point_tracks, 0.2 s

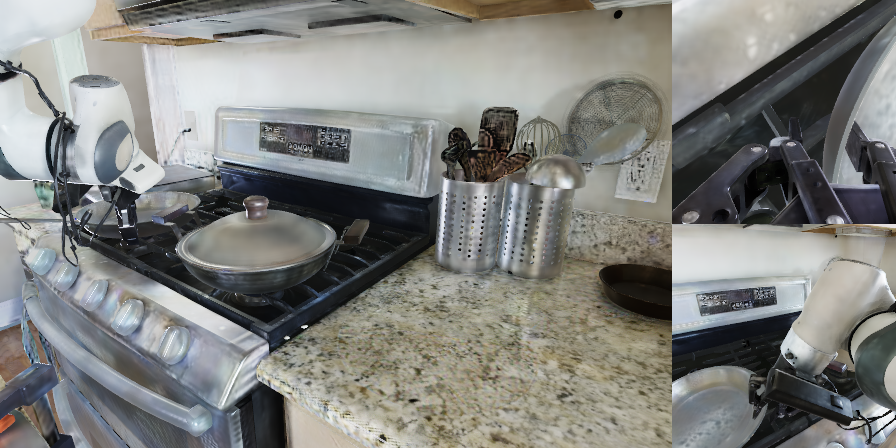R -432 20 883, -17 71 69, -36 -69 63, 37. Camera 360, -1 -94 -33
0: (121.7, 190.4, 0.801)
1: (132.9, 243.1, 0.866)
2: (131.6, 224.3, 0.901)

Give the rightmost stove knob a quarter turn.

0: (122.6, 188.6, 0.803)
1: (133.6, 241.1, 0.868)
2: (132.5, 222.5, 0.903)
